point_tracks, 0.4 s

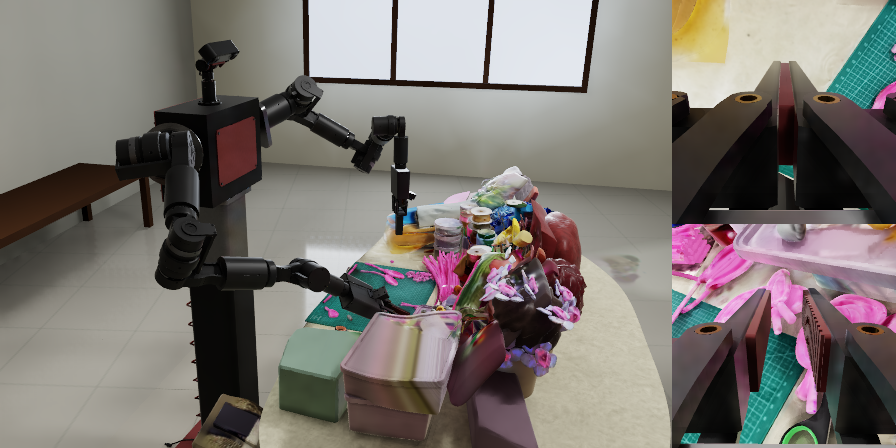R 182 248 1725, 75 39 54, 20 64 -74, 19. L 213 21 2214, 1 94 34, 17 33 -93, 0. Camera 888, 0 -94 -34
0: (372.4, 303.3, 1.660)
1: (402.8, 312.6, 1.740)
2: (407.0, 323.7, 1.711)
10: (399.8, 196.4, 2.174)
11: (399.8, 231.3, 2.205)
12: (398.3, 229.2, 2.223)

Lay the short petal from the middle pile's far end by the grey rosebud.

0: (373.5, 303.9, 1.659)
1: (403.9, 313.1, 1.739)
2: (408.0, 324.3, 1.710)
10: (399.8, 196.3, 2.174)
11: (399.9, 231.2, 2.205)
12: (398.3, 229.2, 2.223)
